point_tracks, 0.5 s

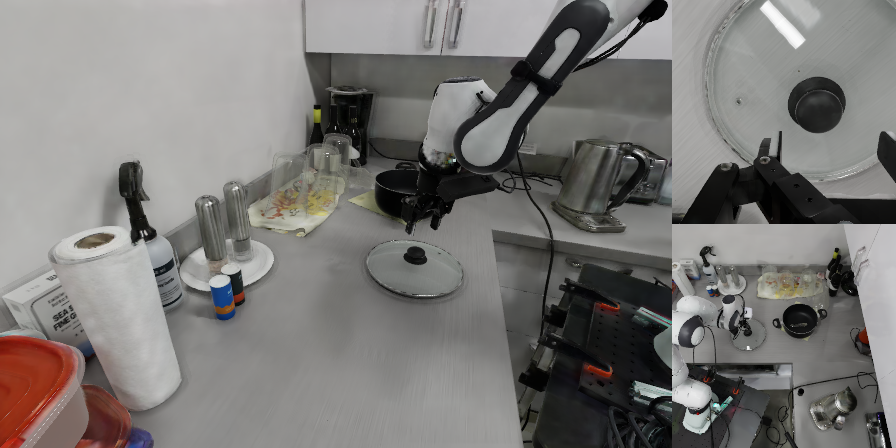R 208 15 787, -6 83 56, -90 19 -39, 70. Camera 501, 2 -88 -47
0: (433.5, 185.7, 0.721)
1: (436.5, 226.4, 0.805)
2: (406.7, 234.0, 0.770)

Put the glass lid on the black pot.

0: (429.3, 201.8, 0.743)
1: (432.6, 239.8, 0.828)
2: (403.7, 247.7, 0.792)
